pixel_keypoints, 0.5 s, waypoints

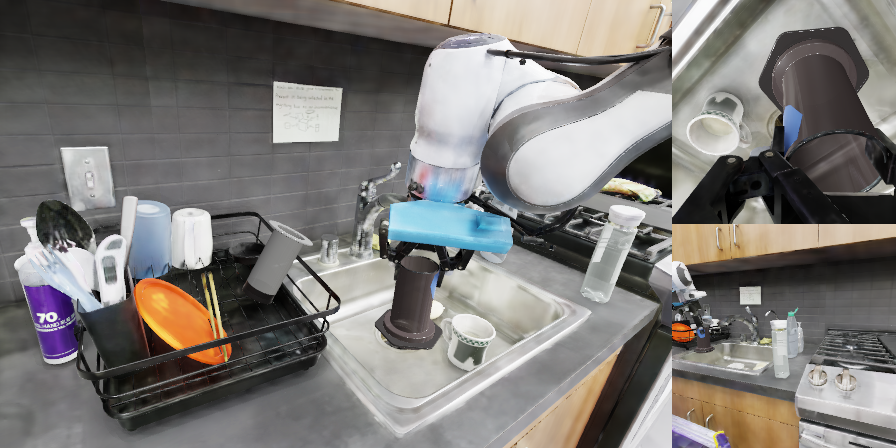R 129 84 576, -3 81 59, -98 -14 13, 63. Camera 408, 8 -93 -37

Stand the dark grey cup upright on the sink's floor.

R590588607590663600566657591
